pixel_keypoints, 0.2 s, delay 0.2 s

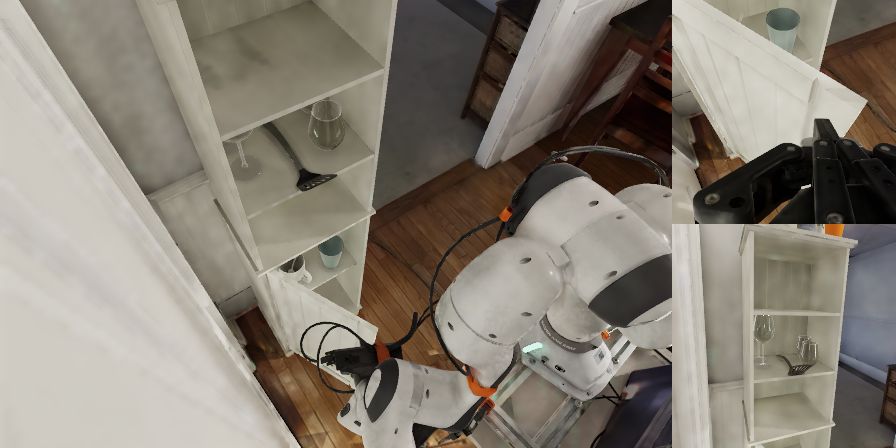R 64 294 1007, -10 -27 96, 99 -11 7, 0. Camera 1396, 0 -53 -85

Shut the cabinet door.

R532733570519687561530684561
